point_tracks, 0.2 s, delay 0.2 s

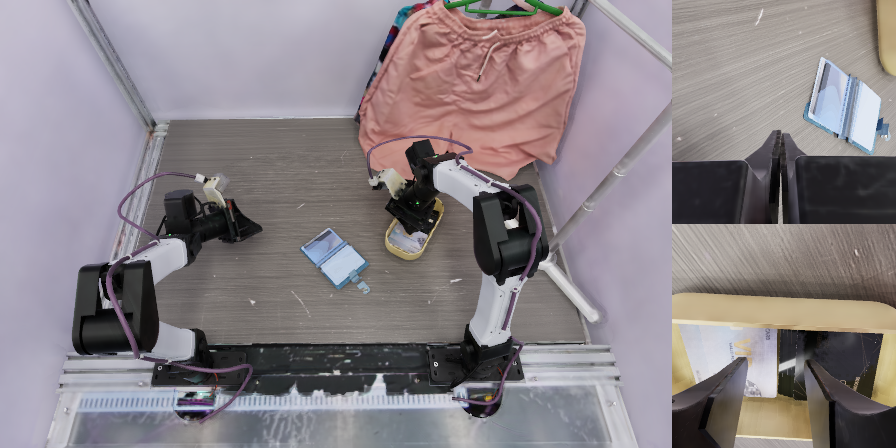R 196 -3 1054, -25 38 89, 49 -74 46, 44. L -196 6 995, 69 -30 66, 70 3 -72, 0. Camera 949, -2 -50 -87
0: (433.3, 203.1, 0.948)
1: (406.7, 232.2, 1.040)
2: (416.6, 214.0, 1.069)
10: (212.2, 242.4, 0.916)
11: (258.3, 226.6, 0.988)
12: (253.7, 226.3, 1.003)

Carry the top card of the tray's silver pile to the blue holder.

0: (428.3, 208.5, 0.919)
1: (400.0, 239.5, 1.009)
2: (412.8, 215.8, 1.044)
10: (212.3, 242.5, 0.916)
11: (258.3, 226.6, 0.988)
12: (253.8, 226.3, 1.002)
